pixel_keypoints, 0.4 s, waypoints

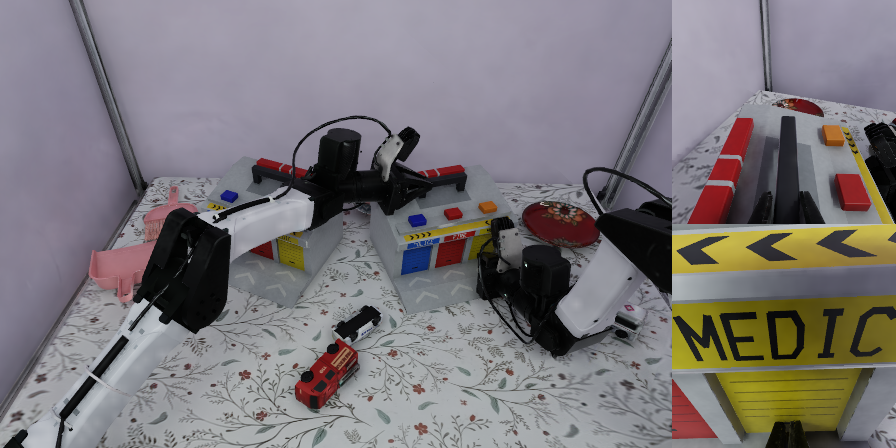R 292 68 896, -23 -40 89, 97 -16 18, 0. L 162 -74 845, 95 -6 31, 28 61 -74, 14. Camera 657, -1 -77 -64

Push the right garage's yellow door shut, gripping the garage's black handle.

R690621465648570469657568469 L530462509590469514587461503
